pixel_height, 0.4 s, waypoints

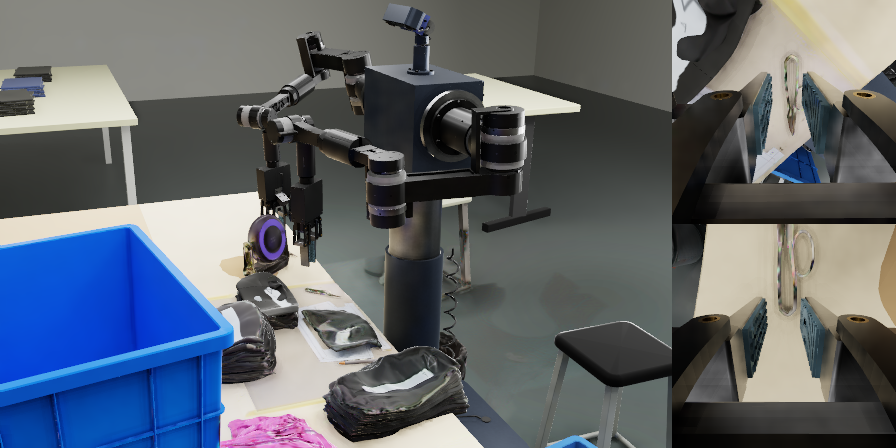R -173 815 2165, 4 100 3, -76 5 -64, 24. L -72 773 1859, 1 100 0, 47 0 88, 21. Camera 872, 0 34 94, 100 0 0

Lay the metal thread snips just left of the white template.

R278232057500500500502 L309257099499500500501
